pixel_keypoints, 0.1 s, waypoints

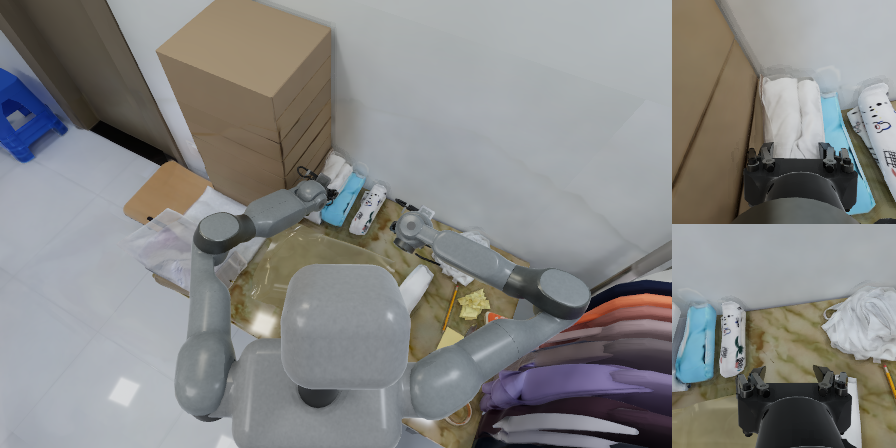R 234 39 1311, 10 7 99, 84 52 -12, 76. L -33 -146 1493, 16 -25 95, 83 55 0, 65. Camera 1359, 2 -50 -87

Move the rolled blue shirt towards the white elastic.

R572506498556496498582521498 L485449499496447499486437499
